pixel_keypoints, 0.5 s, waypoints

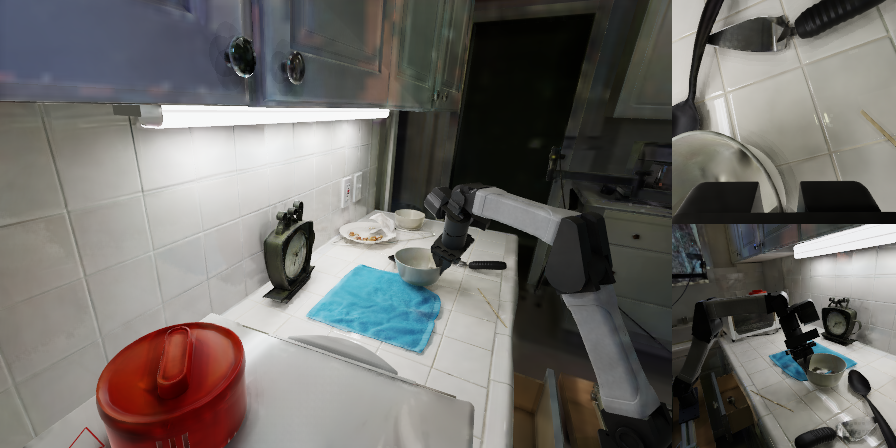R 286 130 896, 14 66 74, 70 46 -54, 3. Camera 679, 3 -94 -34

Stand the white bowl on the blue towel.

R583555385569590400575595409
